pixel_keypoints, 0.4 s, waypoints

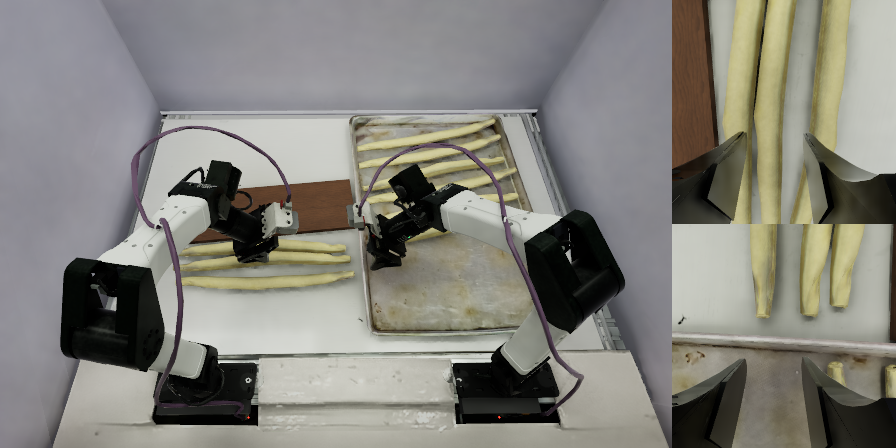R 79 73 861, -71 46 53, -11 -82 57, 45. L -156 52 852, 57 33 75, 15 86 -49, 46. Camera 859, 1 -50 -87

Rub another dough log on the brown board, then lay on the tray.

R548524480502572473501528475 L353528487398581476401536484
